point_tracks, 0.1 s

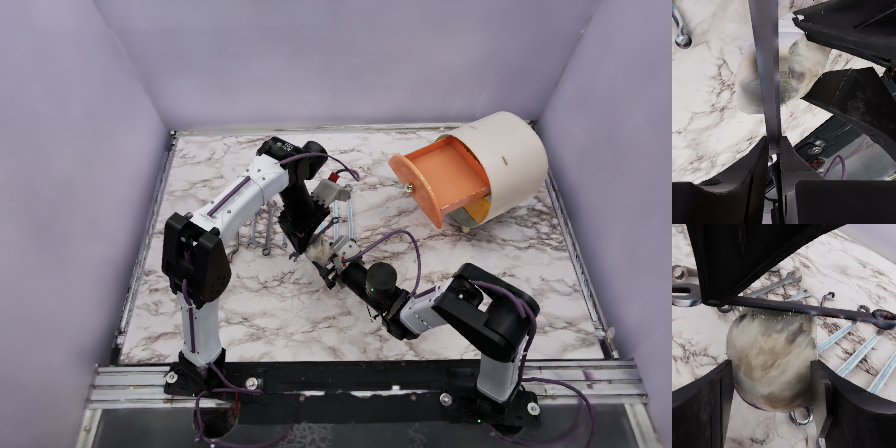R -28 70 948, -73 -56 40, 66 -72 20, 54. L -78 51 921, 23 64 73, 67 45 -60, 10. Camera 954, -3 -52 -85
0: (362.9, 286.0, 0.900)
1: (313.3, 265.8, 0.940)
2: (334.5, 242.5, 0.955)
10: (284.4, 211.2, 0.833)
11: (305.7, 249.6, 0.912)
12: (297.7, 243.3, 0.930)

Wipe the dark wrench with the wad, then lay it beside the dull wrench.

0: (376.9, 272.4, 0.909)
1: (331.3, 246.3, 0.954)
2: (353.5, 227.4, 0.965)
10: (284.4, 211.2, 0.833)
11: (304.4, 248.6, 0.915)
12: (298.9, 244.3, 0.927)
